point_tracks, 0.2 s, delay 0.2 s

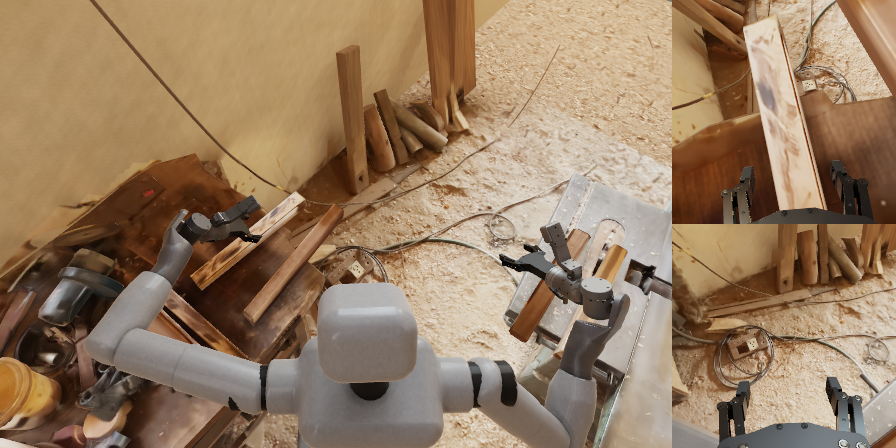R 493 78 1103, -29 -34 89, 92 -34 17, 72. L -264 11 1266, 42 -2 91, 58 78 -25, 72. Camera 1194, -2 -53 -85
0: (548.5, 271.8, 0.996)
1: (500.7, 258.4, 1.095)
2: (529.1, 246.5, 1.111)
10: (227.1, 228.6, 1.157)
11: (260.1, 238.8, 1.254)
12: (244.8, 216.1, 1.277)

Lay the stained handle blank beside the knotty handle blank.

10: (230.7, 223.2, 1.169)
11: (263.4, 233.9, 1.266)
12: (247.8, 212.0, 1.290)
